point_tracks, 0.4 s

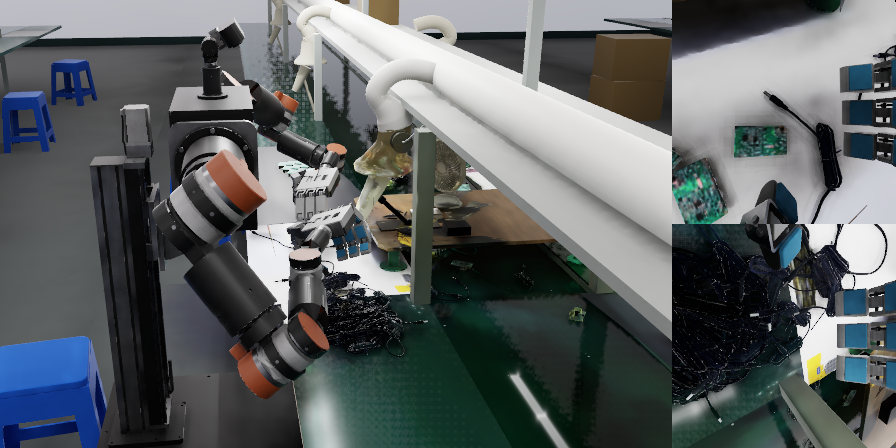R -6 98 1845, 29 89 36, -68 45 -57, 53, tips -100 -59 140, -108 -125 141, -84 -144 139, -57 -160 136. L -74 6 2232, 20 89 41, 26 35 -90, 62, tips -101 58 140, -112 136 142, -83 150 140, -53 160 135. Camera 838, 0 -94 -34
0: (319.2, 220.4, 1.802)
1: (343.7, 256.5, 1.866)
2: (323.3, 271.0, 1.824)
3: (-0.100, -0.059, 0.140)
4: (-0.108, -0.125, 0.141)
5: (-0.084, -0.144, 0.139)
6: (-0.057, -0.160, 0.136)
10: (302.5, 189.4, 2.183)
11: (314.3, 231.1, 2.195)
12: (308.0, 221.3, 2.269)
13: (-0.101, 0.058, 0.140)
14: (-0.112, 0.136, 0.142)
15: (-0.083, 0.150, 0.140)
16: (-0.053, 0.160, 0.135)

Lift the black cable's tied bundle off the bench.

0: (319.1, 220.5, 1.802)
1: (343.7, 256.6, 1.866)
2: (323.1, 271.1, 1.824)
4: (-0.108, -0.124, 0.141)
5: (-0.083, -0.144, 0.139)
6: (-0.056, -0.159, 0.135)
10: (302.7, 192.4, 2.171)
11: (312.2, 234.6, 2.184)
12: (306.3, 225.2, 2.253)
13: (-0.101, 0.060, 0.139)
14: (-0.108, 0.129, 0.141)
15: (-0.080, 0.143, 0.138)
16: (-0.050, 0.153, 0.133)
